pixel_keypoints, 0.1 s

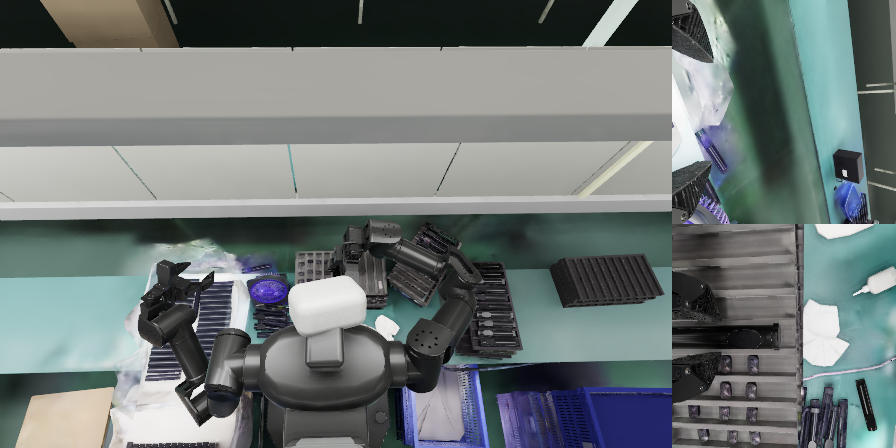R 5 170 1285, -21 47 86, -98 -8 -19, 30. L -479 153 1265, 29 -40 87, 94 31 -17, 92. Camera 1440, 1 -47 -88

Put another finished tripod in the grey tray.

R513545484510565484499563486
